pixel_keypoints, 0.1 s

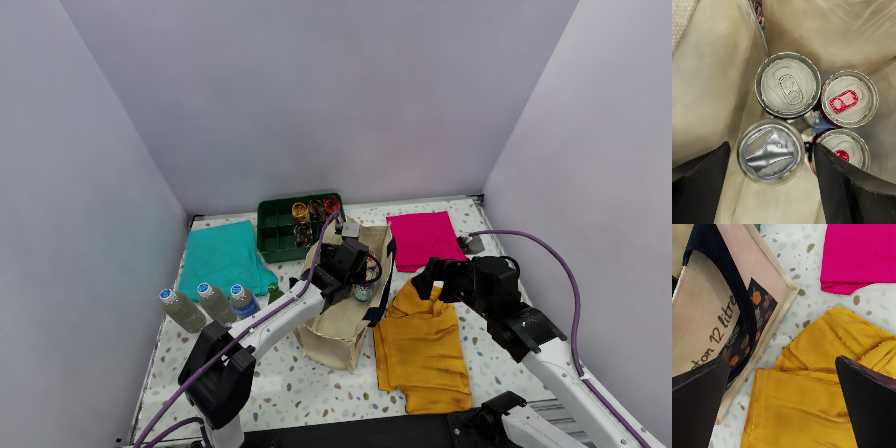R 231 132 745, -35 -33 88, 93 2 37, 85. L 23 121 856, 10 -23 97, 99 7 -9, 68. Camera 901, -2 -62 -78

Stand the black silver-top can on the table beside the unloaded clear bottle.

R629621500576582500611579500 L505591500522566501495562499
